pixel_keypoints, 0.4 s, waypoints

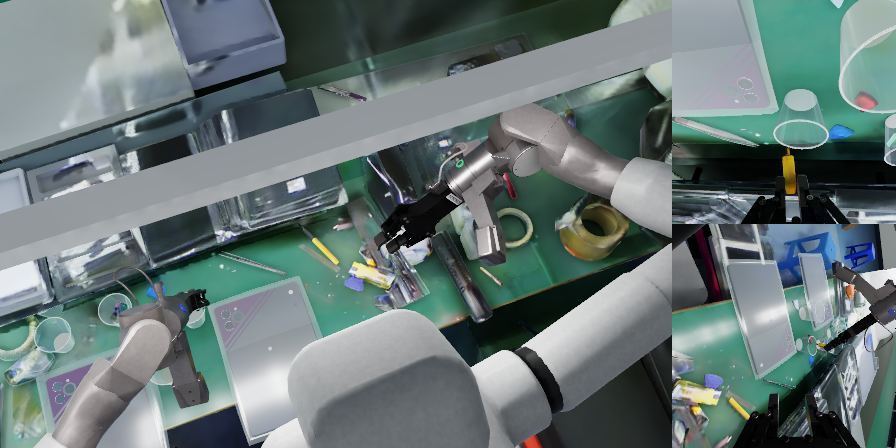R 83 29 1212, -73 59 35, -62 -34 -71, 25. L -253 122 1288, -2 -11 99, -97 25 0, 11. Camera 1329, 0 -40 -92

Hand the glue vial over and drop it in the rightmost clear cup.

R610460500560535501542519498 L339638502344615501356611502
